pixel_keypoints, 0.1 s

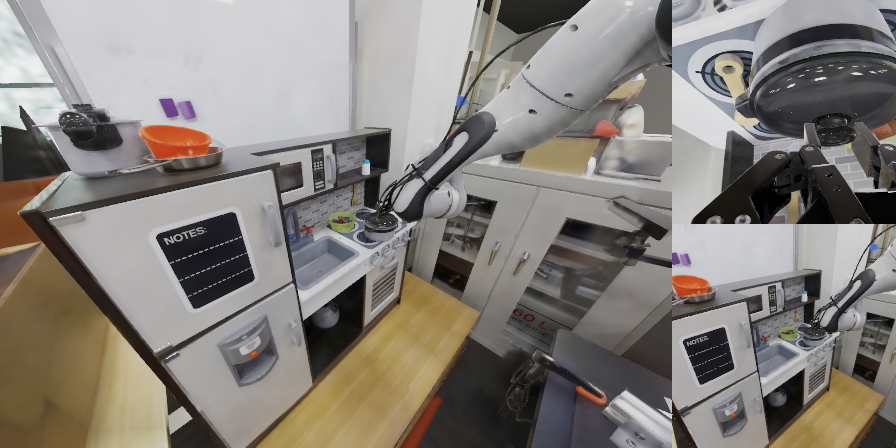R 174 -43 796, -28 37 89, -90 21 -38, 31. Camera 459, -4 -87 -48

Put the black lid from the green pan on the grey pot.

R562463510547484502543486516
